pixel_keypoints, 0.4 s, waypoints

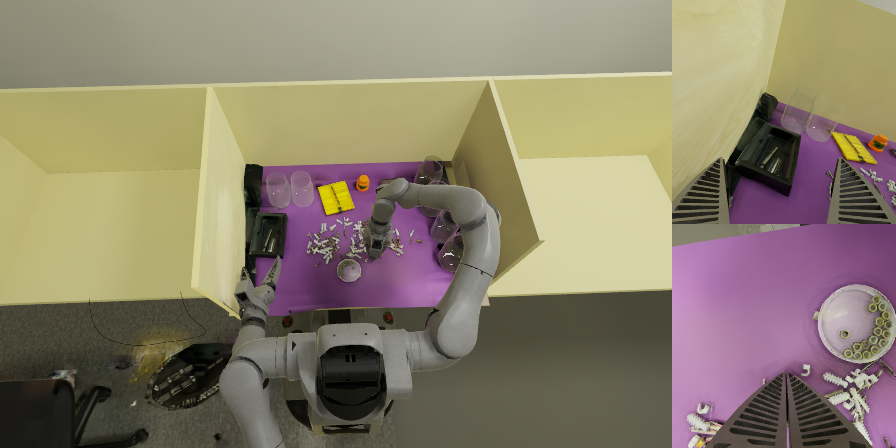R 144 126 1436, -3 59 80, -98 -16 8, 0. L -254 138 1272, -5 -64 77, 94 -29 -18, 119. Camera 1352, 0 -46 -89

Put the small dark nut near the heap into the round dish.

R541525495540551496534550496 L422601500444553501409567499
